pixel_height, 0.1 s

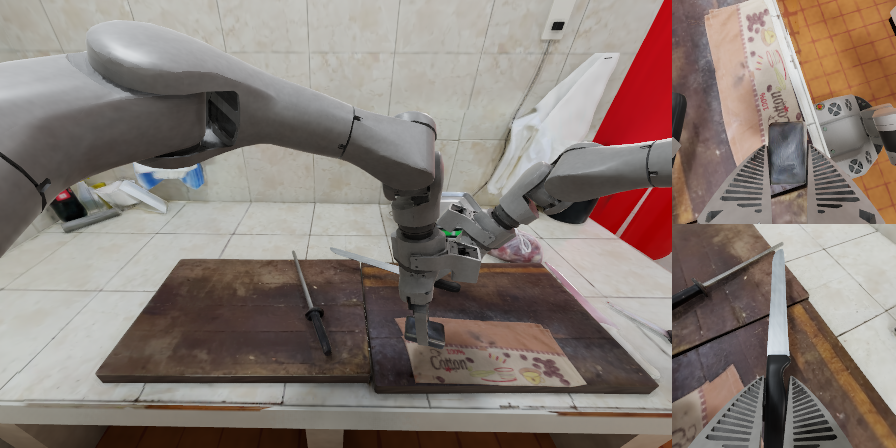R 249 508 538, -41 88 23, 49 0 87, 28. L 183 484 358, 20 98 -6, -30 0 -95, 50. Base. Camera 643, 0 54 84, 100 0 0

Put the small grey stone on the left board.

R428276135500500500472 L418325157499497501459
